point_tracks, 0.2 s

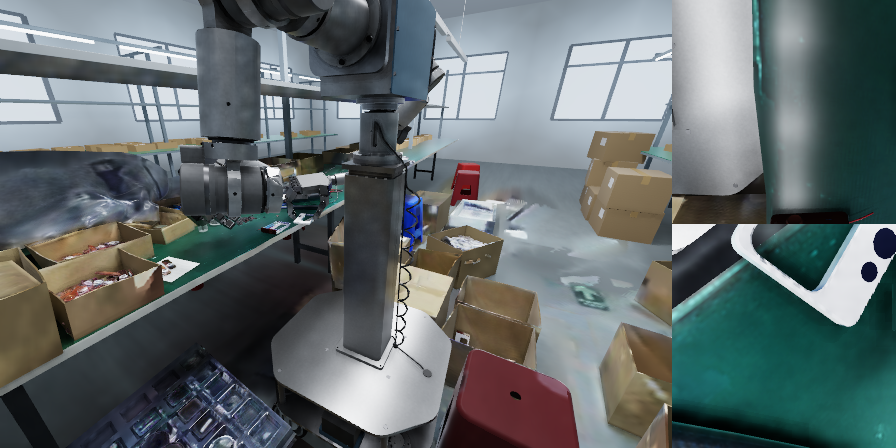R -121 -41 1138, -5 92 38, 90 20 -37, 65, tips -105 -36 152, -141 -109 149, -113 -124 151, -52 -80 41, -35 -101 42. L -306 -37 879, 65 60 47, -74 64 22, 74, tips -107 44 149, -136 119 147, -114 139 148, -46 83 41, -29 104 40. Camera 401, 0 -93 -37
0: (307.2, 185.8, 1.092)
1: (298.2, 212.1, 1.154)
2: (315.9, 216.0, 1.122)
3: (-0.105, -0.036, 0.152)
4: (-0.141, -0.109, 0.149)
5: (-0.113, -0.124, 0.151)
6: (-0.052, -0.080, 0.041)
7: (-0.035, -0.101, 0.042)
10: (208.2, 187.8, 0.822)
11: (231.1, 221.7, 0.889)
12: (250.6, 202.9, 0.869)
13: (-0.107, 0.044, 0.149)
14: (-0.136, 0.119, 0.147)
15: (-0.114, 0.139, 0.148)
16: (-0.046, 0.083, 0.041)
17: (-0.029, 0.104, 0.040)

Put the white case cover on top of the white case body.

0: (307.2, 185.8, 1.092)
1: (298.7, 212.2, 1.153)
2: (315.4, 215.9, 1.123)
10: (208.2, 187.8, 0.822)
11: (231.3, 221.6, 0.889)
12: (250.4, 203.1, 0.869)
14: (-0.135, 0.118, 0.148)
15: (-0.114, 0.140, 0.148)
16: (-0.047, 0.083, 0.040)
17: (-0.029, 0.104, 0.039)
